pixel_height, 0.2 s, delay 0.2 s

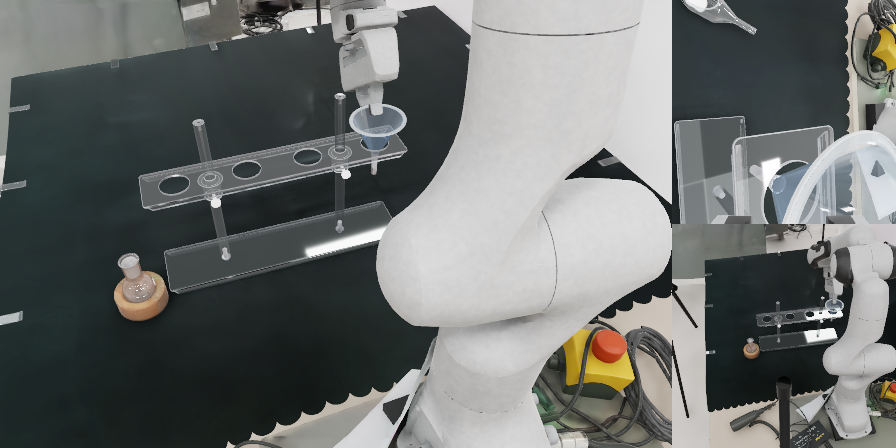R 55 499 765, 14 82 -56, 23 -58 -78, 31. Camera 730, 0 70 71, 100 0 0

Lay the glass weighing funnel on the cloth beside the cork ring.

R378074275500496503501
